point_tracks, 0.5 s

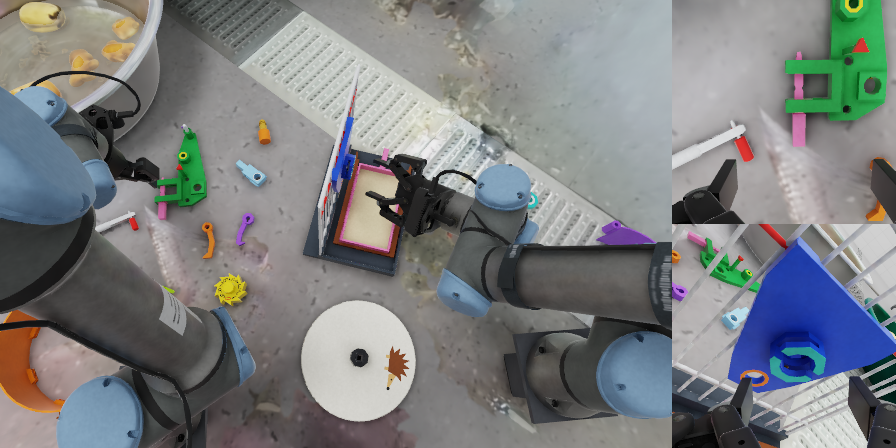R 79 -96 833, -77 -40 49, 19 -89 -42, 66. L -448 -83 897, 1 28 96, 99 -12 3, 88. Camera 973, 3 -34 -94
0: (425.0, 199.4, 0.774)
1: (369.2, 196.7, 0.852)
2: (379.0, 157.8, 0.815)
10: (105.0, 163.8, 0.782)
11: (159.3, 184.0, 0.899)
12: (110.7, 189.7, 0.896)

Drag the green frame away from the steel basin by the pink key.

0: (425.0, 199.2, 0.774)
1: (369.3, 196.7, 0.852)
2: (379.0, 157.7, 0.815)
10: (131.7, 182.5, 0.859)
11: (176.5, 201.7, 0.976)
12: (130.9, 206.3, 0.969)
